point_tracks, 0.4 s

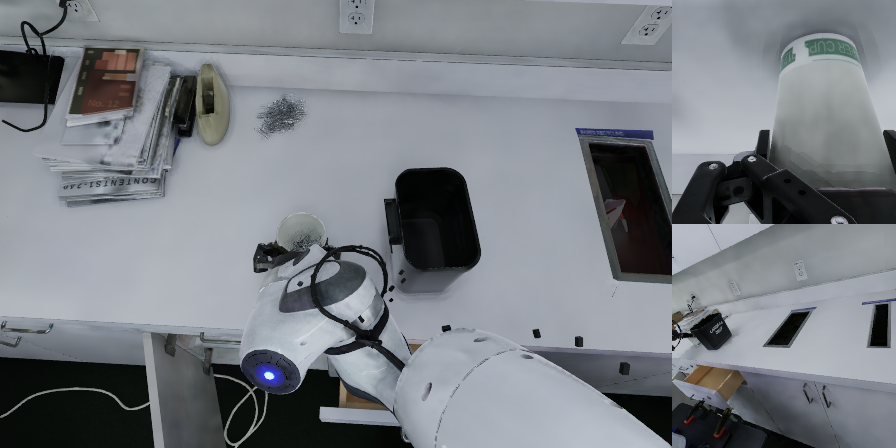R -61 32 795, 4 -38 92, -100 -5 3, 82. Camera 792, 0 -45 -89
0: (294.2, 273.3, 0.684)
1: (330.3, 243.1, 0.793)
2: (275.5, 240.1, 0.796)

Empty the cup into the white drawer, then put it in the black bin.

0: (291.7, 258.9, 0.636)
1: (330.9, 228.6, 0.746)
2: (272.3, 225.4, 0.748)
